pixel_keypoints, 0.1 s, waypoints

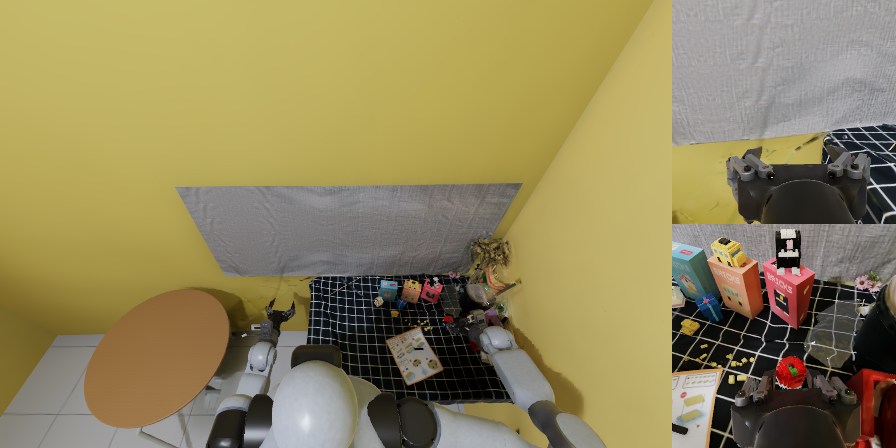R 501 433 1221, -16 11 98, 96 -21 18, 41. L -241 355 1277, 12 -47 87, 99 7 -10, 90. Camera 1232, -2 -70 -71

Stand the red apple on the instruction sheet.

R629651490610641494614639488
